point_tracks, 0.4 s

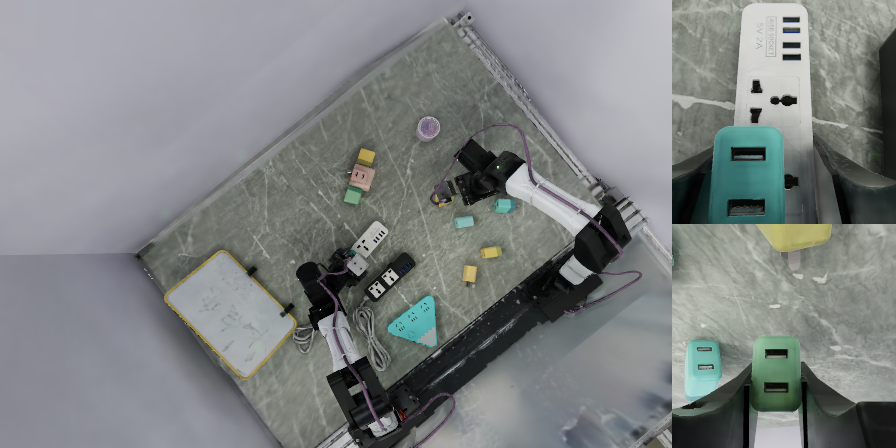R 395 -104 1308, -3 12 99, -35 -93 10, 27. L 59 83 1327, 61 -66 44, 75 66 -5, 50. Camera 1347, 0 -8 -100
0: (498.1, 175.8, 1.188)
1: (485.3, 193.3, 1.305)
2: (478.7, 177.4, 1.310)
10: (330.6, 285.5, 1.274)
11: (367.1, 262.8, 1.325)
12: (348.1, 245.9, 1.328)

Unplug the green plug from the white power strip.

0: (496.1, 176.0, 1.215)
1: (483.4, 190.3, 1.333)
2: (478.8, 178.1, 1.336)
10: (333.3, 291.7, 1.290)
11: (367.1, 268.0, 1.345)
12: (352.3, 255.0, 1.349)
